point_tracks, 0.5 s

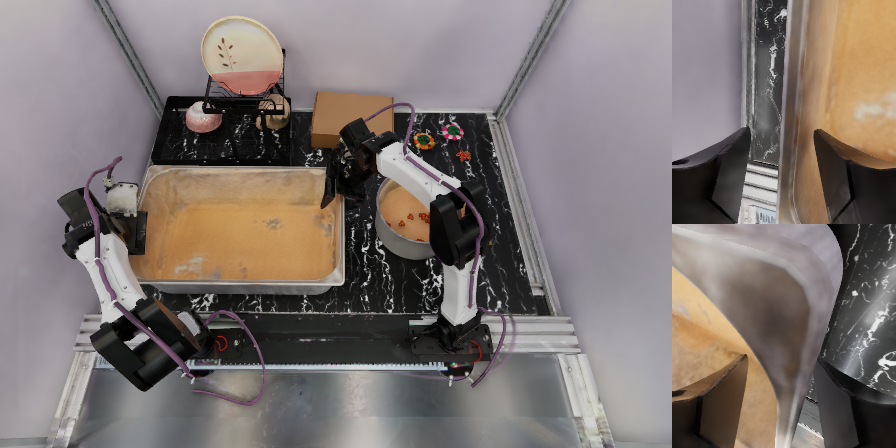R -7 -49 958, -49 35 80, 87 19 45, 52. L -500 48 878, -27 -6 96, 96 7 27, 51. Camera 937, 0 -48 -88
0: (358.1, 185.3, 0.862)
1: (321.0, 202.1, 0.941)
2: (345.1, 208.0, 0.974)
10: (111.2, 250.3, 0.763)
11: (143.7, 244.8, 0.888)
12: (110.5, 243.1, 0.869)

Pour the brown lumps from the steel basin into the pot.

0: (372.0, 187.4, 0.822)
1: (338.4, 211.3, 0.912)
2: (371.8, 216.4, 0.933)
10: (115.0, 255.4, 0.744)
11: (164.6, 252.6, 0.864)
12: (126.9, 252.0, 0.864)
